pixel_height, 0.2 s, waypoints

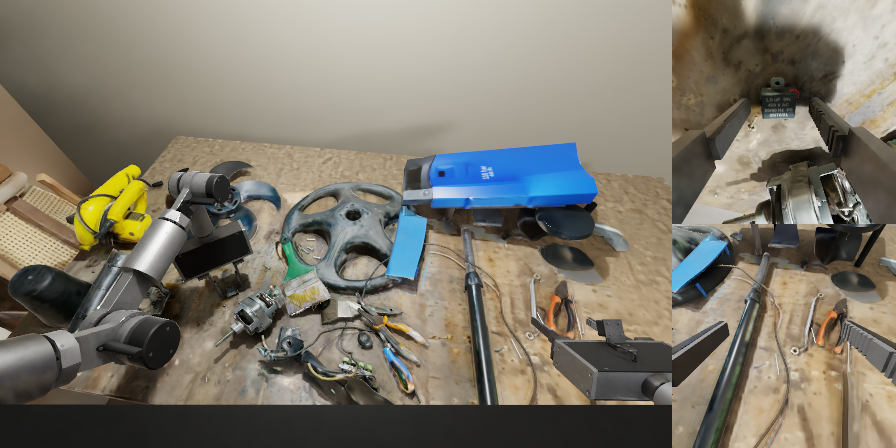R 413 558 250, 3 63 77, 100 -2 -2, 92. L -270 709 414, 9 99 -15, 87 0 49, 49. Base. Camera 731, 0 75 66, 100 1 0

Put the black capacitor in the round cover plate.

R565323173 L231289020500501500451 B500500500
